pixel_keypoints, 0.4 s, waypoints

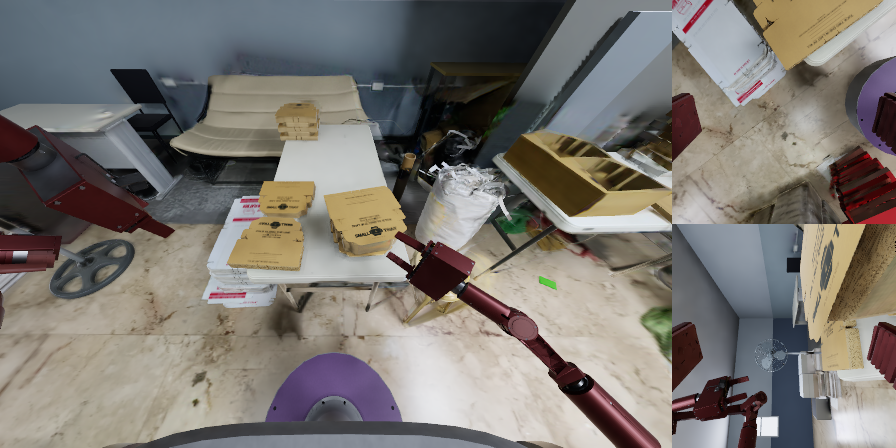R 166 64 520, -75 -51 42, 0 64 77, 92. L -375 -14 381, 0 42 91, 79 56 -26, 92. Camera 637, 1 -63 -77

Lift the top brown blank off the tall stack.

R602575504564518512555549499 L243434500332513500303468500
